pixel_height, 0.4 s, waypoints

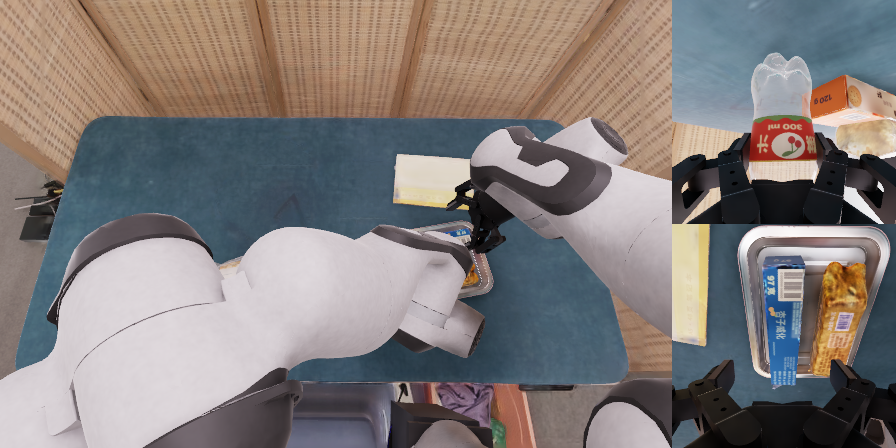R 259 730 271, -37 93 -7, 18 0 -98, 85. L -8 773 199, -71 50 49, -57 1 -82, 53. Camera 873, 0 93 36, 100 0 0

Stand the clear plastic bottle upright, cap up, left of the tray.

R457228144500500500501 L337268090499501501460
